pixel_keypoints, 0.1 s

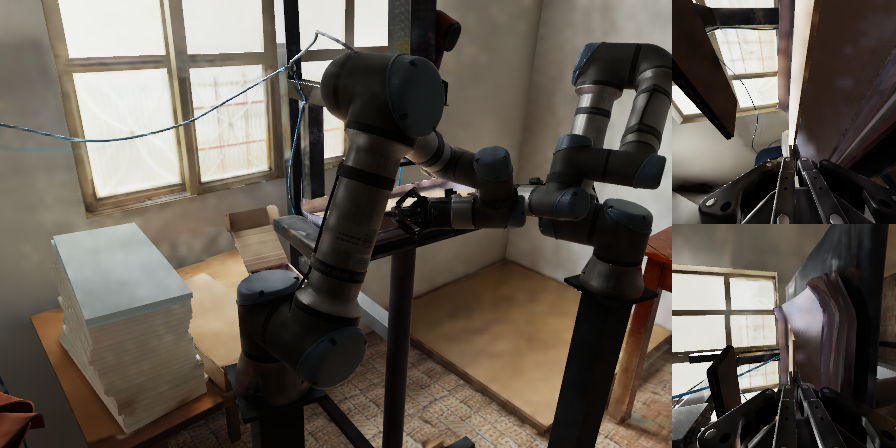R 377 -79 1356, -49 -11 86, 10 98 18, 4. L 125 -25 1227, -90 1 43, 11 97 22, 4. Camera 824, 0 -92 -38

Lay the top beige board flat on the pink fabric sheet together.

R670462500636446499636469501 L597483500550497501550473499
